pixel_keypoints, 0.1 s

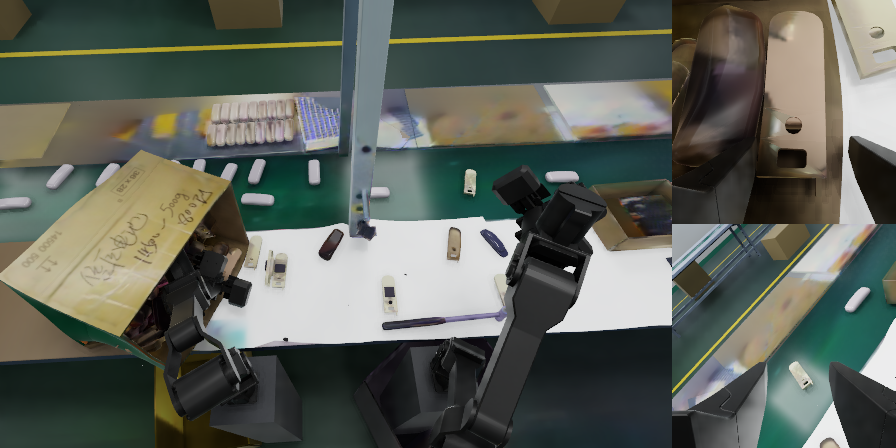R 365 -45 651, 42 -51 75, 67 73 13, 32. L -293 138 945, 7 -9 99, 95 30 -4, 47. Camera 894, 0 -55 -84

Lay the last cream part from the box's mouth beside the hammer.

R704519488696443484715479487 L368597501401586501375573502
